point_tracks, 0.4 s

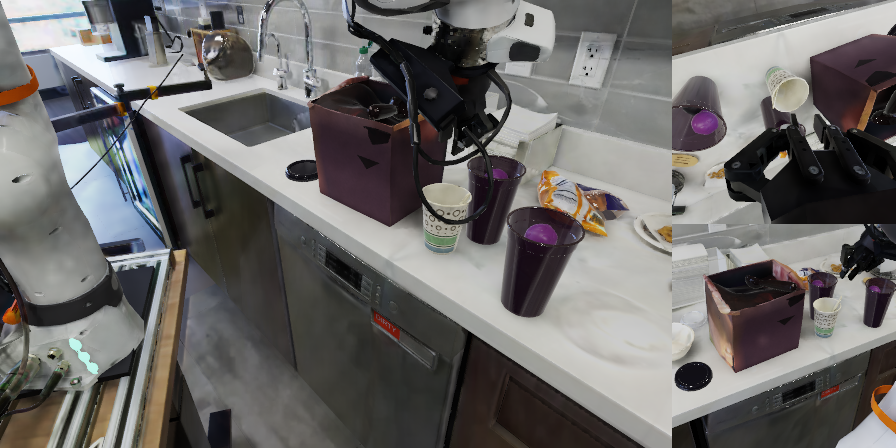R 177 -126 618, 13 51 85, -48 -72 50, 28. Camera 478, -4 -83 -55
0: (462.8, 76.7, 0.516)
1: (462.1, 151.0, 0.606)
2: (442.5, 131.4, 0.630)

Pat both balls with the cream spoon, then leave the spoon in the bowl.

0: (496.5, 121.9, 0.523)
1: (483.0, 188.6, 0.616)
2: (469.5, 164.3, 0.639)
